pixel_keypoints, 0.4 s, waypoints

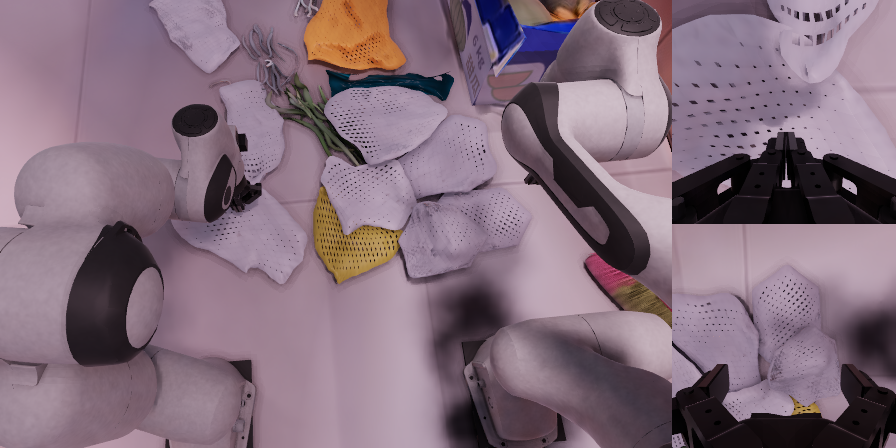R 325 -117 858, 1 35 94, 8 93 -35, 85. L -210 -41 1067, 2 36 93, 100 -7 1, 1. Camera 1074, -1 -34 -94

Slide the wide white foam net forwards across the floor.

L392452496407486497400487497
